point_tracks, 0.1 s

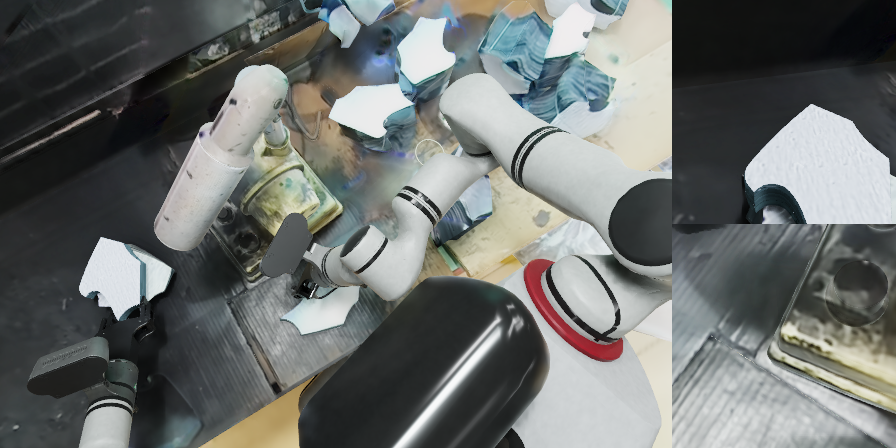R -57 92 863, -32 16 94, 41 -86 29, 53. L -353 147 812, -24 -52 82, 95 -32 7, 43. Camera 893, 0 -21 -98
0: (324.3, 270.3, 0.751)
1: (296.1, 292.7, 0.853)
2: (313.4, 256.9, 0.874)
10: (119.7, 363.2, 0.713)
11: (147.4, 303.7, 0.814)
12: (111.0, 315.9, 0.810)

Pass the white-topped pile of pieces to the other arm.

0: (328.9, 273.6, 0.756)
1: (300.5, 295.0, 0.858)
2: (316.9, 260.8, 0.878)
10: (122.9, 361.5, 0.725)
11: (138.5, 306.9, 0.824)
12: (126.0, 311.1, 0.823)
